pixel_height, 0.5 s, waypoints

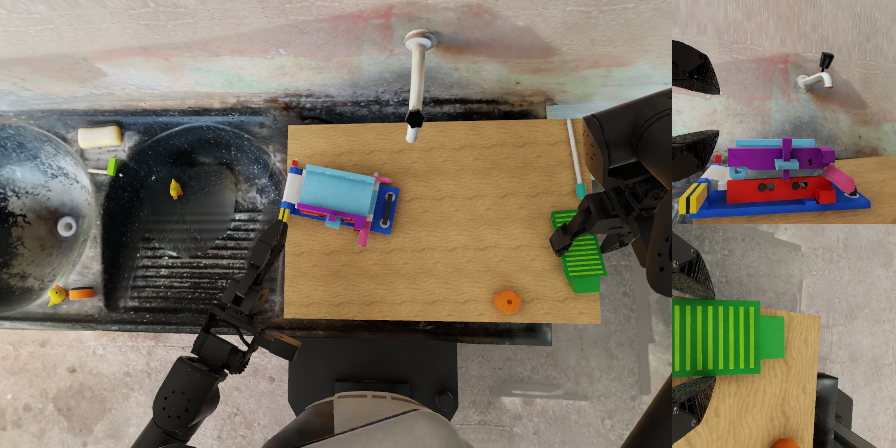R 406 839 39, 3 89 -45, -100 0 -8, 75. L -166 729 85, 44 -1 90, 0 100 1, 36. Camera 890, -9 99 12, 100 9 0

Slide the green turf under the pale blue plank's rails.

R585252074500500500459 L281226162500500500501
